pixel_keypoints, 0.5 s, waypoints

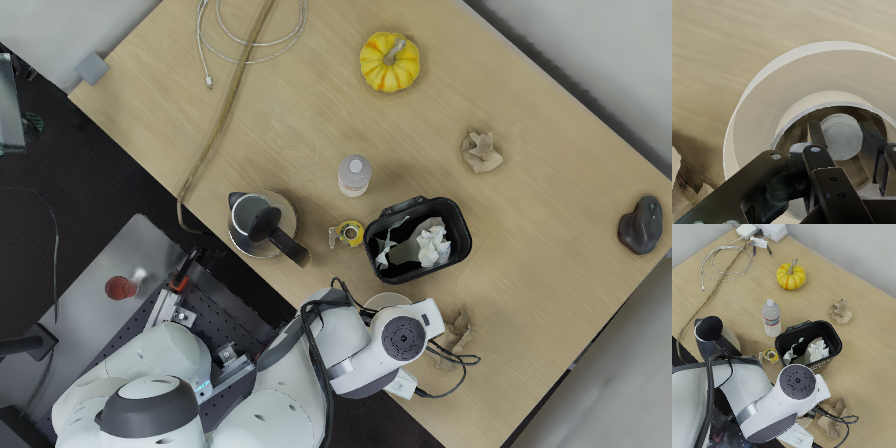R 103 212 1327, -1 11 99, -92 -40 4, 27. Camera 1354, 0 -10 -99

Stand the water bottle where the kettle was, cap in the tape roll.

R554659500563662500536645500
